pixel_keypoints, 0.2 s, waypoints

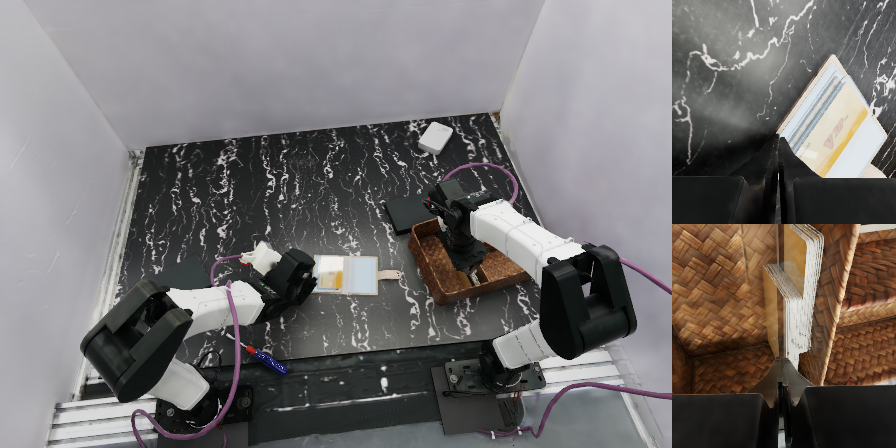R 298 98 895, 24 36 90, 91 -41 -8, 0. L -64 138 948, 12 -15 98, 60 -78 -19, 0. Camera 891, -2 -54 -84

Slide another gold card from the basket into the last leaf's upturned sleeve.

R633539502625565502634560502 L463613504474587505469597504
